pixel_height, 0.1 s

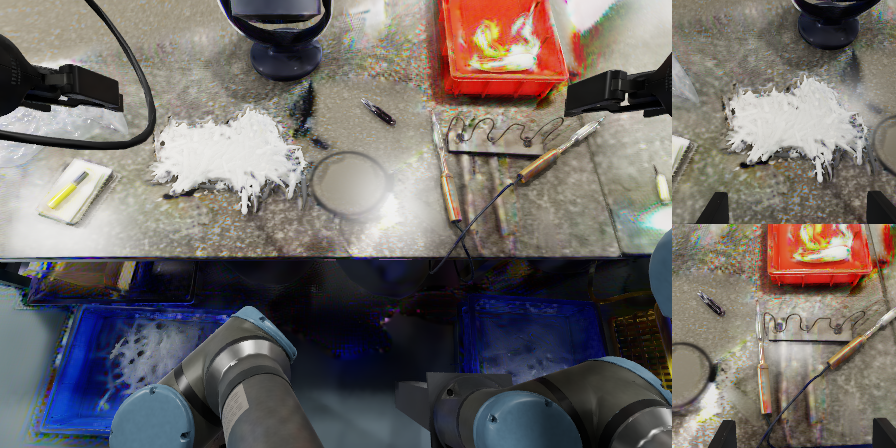R 316 354 287, 2 88 47, 100 -1 -3, 87. L -311 353 300, 3 88 47, 100 -2 -3, 87. Camera 769, -1 93 37, 100 1 0

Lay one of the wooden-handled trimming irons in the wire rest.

R597112404499500500500
